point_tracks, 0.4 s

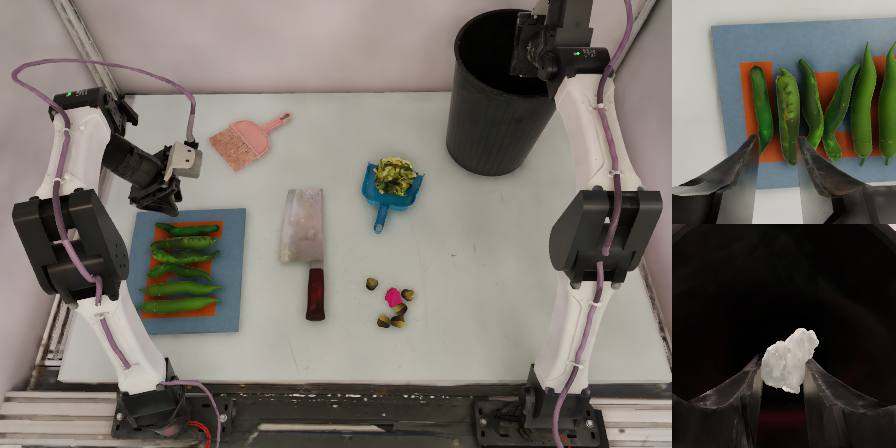R 341 -301 975, 3 -48 88, 100 1 -3, 27. L -292 -38 981, 59 43 69, -1 85 -52, 26. Camera 968, -2 -51 -86
0: (544.1, 73.6, 0.870)
1: (510.4, 58.2, 0.976)
2: (536.7, 58.4, 0.975)
10: (118.9, 170.8, 0.898)
11: (173.7, 213.9, 0.969)
12: (177.9, 193.1, 0.992)

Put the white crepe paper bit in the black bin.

0: (544.0, 73.6, 0.870)
1: (506.2, 58.2, 0.976)
2: (540.4, 58.4, 0.975)
10: (119.0, 170.9, 0.898)
11: (173.8, 214.0, 0.969)
12: (178.0, 193.0, 0.992)
